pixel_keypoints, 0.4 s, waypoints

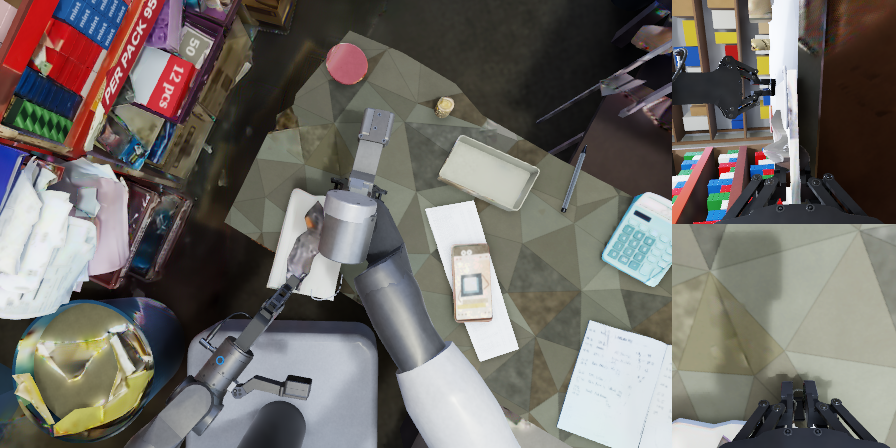R 40 -65 837, 12 -27 95, 97 22 -6, 9. L -70 95 849, 62 -78 9, -1 11 99, 9. Camera 1504, -5 -3 -100

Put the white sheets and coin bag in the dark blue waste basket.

R519456487519432489530435489 L414669501459584497458584507
